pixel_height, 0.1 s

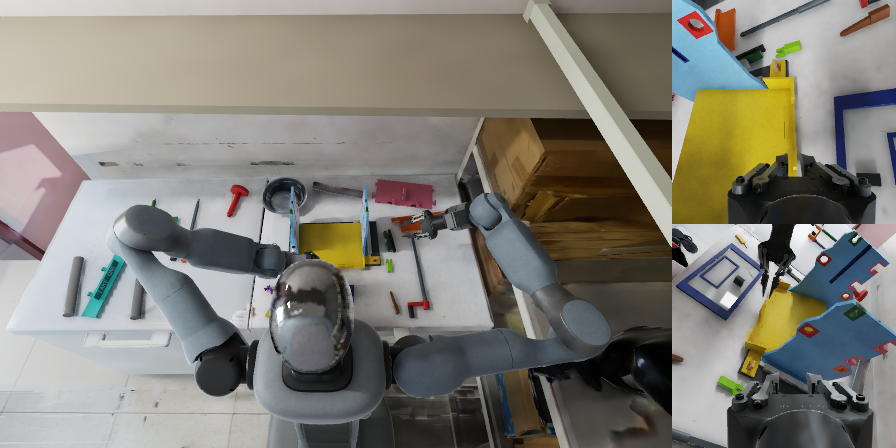R 214 978 634, -67 70 23, -26 -52 82, 33. L -46 1126 577, 52 78 34, 1 40 -92, 15. Camera 1177, -1 83 56, 100 1 0

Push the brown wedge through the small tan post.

R399240182503485488501 L323267062500500501501
